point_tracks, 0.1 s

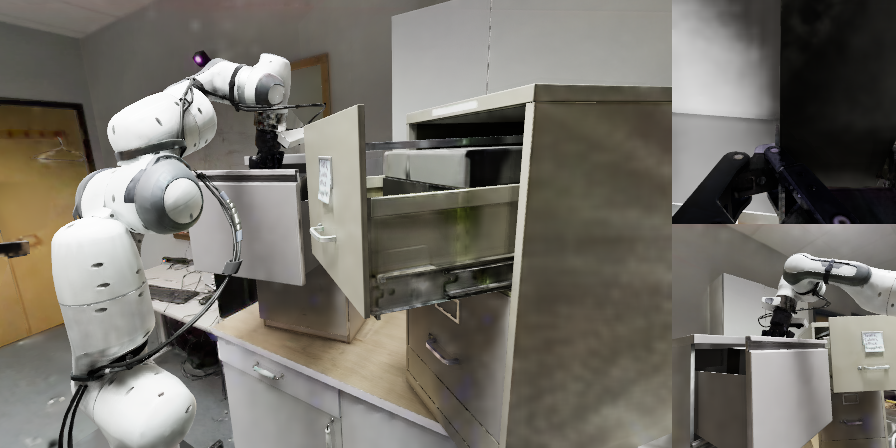R -212 -118 977, -18 88 45, -41 35 -84, 56. Camera 689, -4 -97 -22
0: (268.7, 145.0, 0.923)
1: (272.4, 181.5, 1.009)
2: (257.3, 187.8, 0.945)

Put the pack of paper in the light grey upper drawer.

0: (270.5, 163.8, 0.940)
1: (269.1, 201.5, 1.000)
2: (261.7, 204.0, 0.968)
